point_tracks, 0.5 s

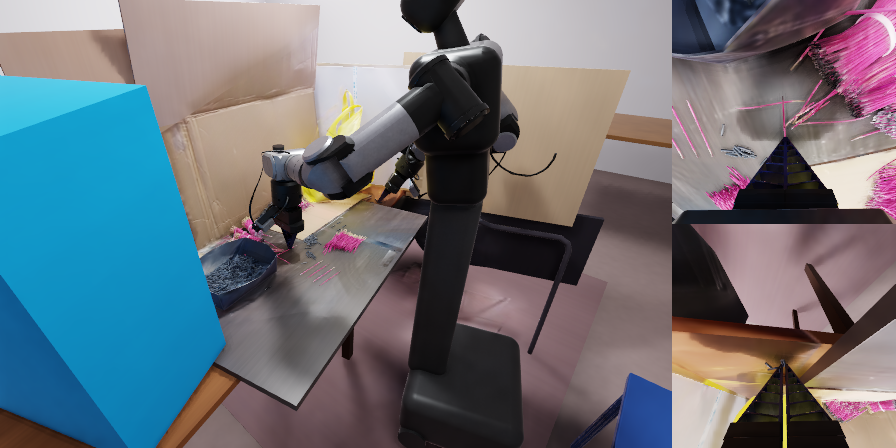R 179 -95 1481, -44 70 56, -30 48 -83, 5. L -148 71 1155, -5 89 46, -70 -36 61, 1. Camera 645, 0 -87 -50
0: (395.7, 177.7, 1.413)
1: (380.6, 199.2, 1.492)
2: (379.4, 201.8, 1.471)
10: (289.2, 212.2, 1.101)
11: (287.4, 245.1, 1.162)
12: (291.5, 247.7, 1.149)

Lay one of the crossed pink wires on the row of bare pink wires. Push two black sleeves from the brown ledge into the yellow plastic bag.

0: (400.2, 172.2, 1.390)
1: (384.6, 194.6, 1.466)
2: (383.6, 196.7, 1.450)
10: (293.7, 205.8, 1.087)
11: (291.7, 239.5, 1.148)
12: (295.7, 242.0, 1.135)
